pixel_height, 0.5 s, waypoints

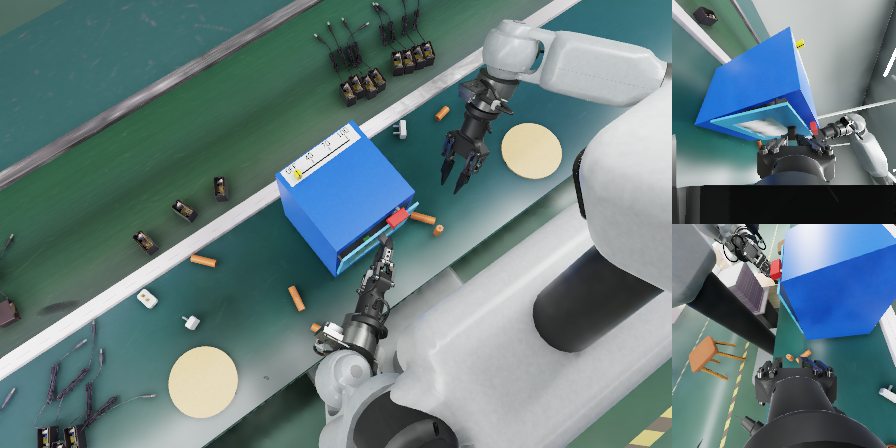R 258 1085 410, -21 80 -57, -62 34 71, 36. L 113 1034 267, 27 29 92, 34 -92 18, 21. Camera 1242, 1 96 28, 100 -1 0

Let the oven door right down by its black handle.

R450185157500500500501 L391249204506504506494
